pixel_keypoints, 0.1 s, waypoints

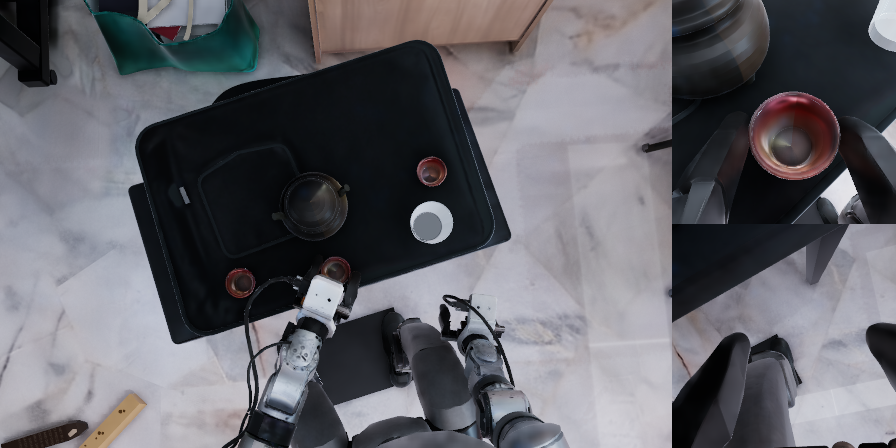R 248 175 1207, 1 -36 93, 99 11 3, 69. L 1 74 1011, 33 -70 63, 93 35 -10, 48. Camera 1748, 0 -12 -99

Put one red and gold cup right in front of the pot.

R639684500 L475658505518579505484560504
